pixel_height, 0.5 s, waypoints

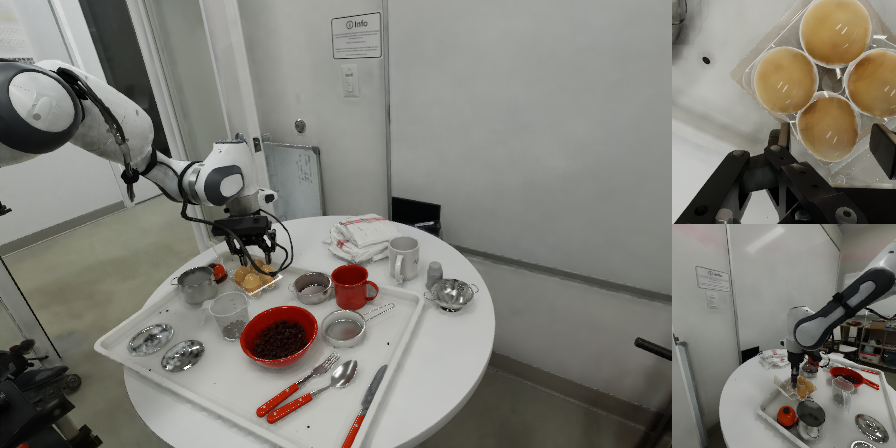R -270 536 847, 0 100 0, -100 0 1, 58. Camera 598, -4 46 89, 100 9 0

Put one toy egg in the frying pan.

R256262063500500501442
